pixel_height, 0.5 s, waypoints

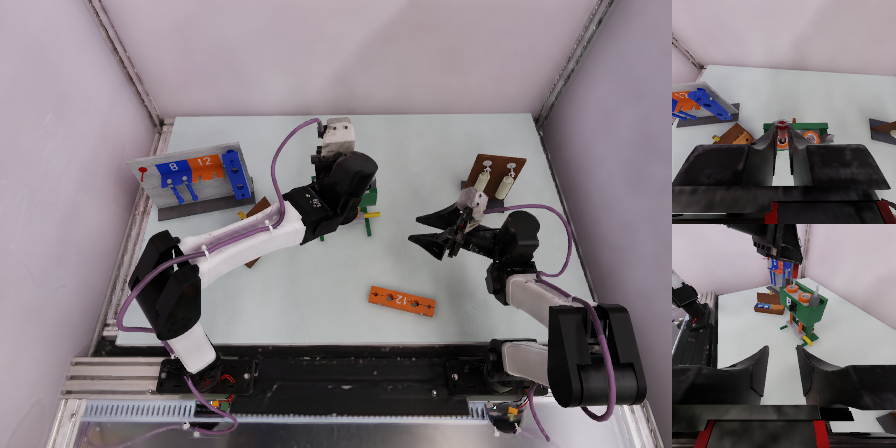R 161 771 446, -92 0 40, 40 0 92, 44. L -20 703 560, -11 28 95, 99 2 11, 14. Camera 960, -1 86 51, 100 1 0

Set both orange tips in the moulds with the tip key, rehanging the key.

R411263130491490474518 L331165260500500499486
